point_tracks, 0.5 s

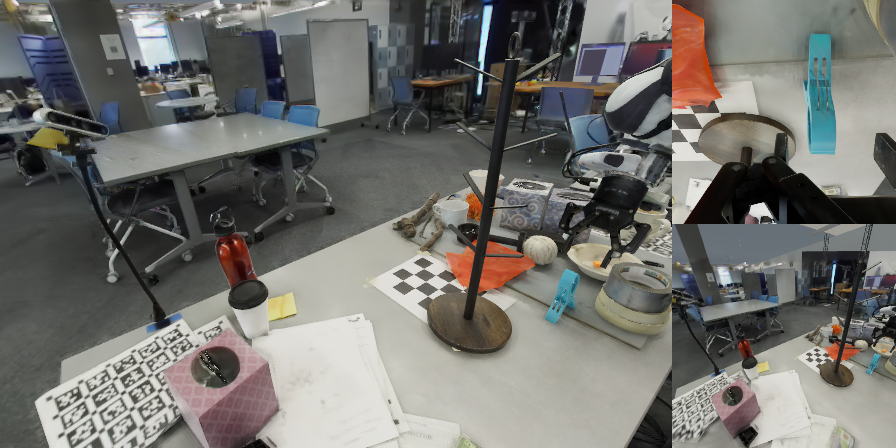R 507 68 674, -40 91 15, 56 37 -75, 66. Camera 539, -6 -88 -46
0: (614.0, 203.4, 0.656)
1: (561.1, 248.1, 0.706)
2: (608.1, 266.7, 0.642)

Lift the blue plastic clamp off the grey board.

0: (600.2, 227.6, 0.671)
1: (549.8, 270.4, 0.718)
2: (595.4, 290.2, 0.654)
